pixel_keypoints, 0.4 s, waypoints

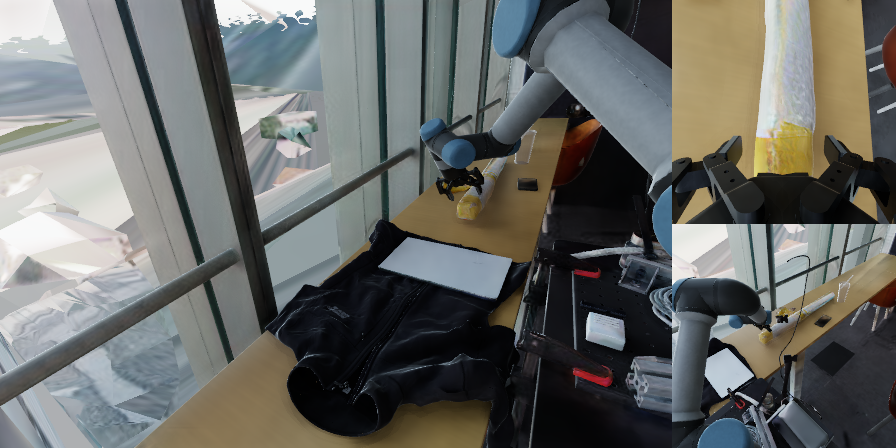R 446 -98 1131, 56 65 52, 78 -18 -60, 85. Camera 510, -9 -90 -42

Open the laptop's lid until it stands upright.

R613410488610455492643443486
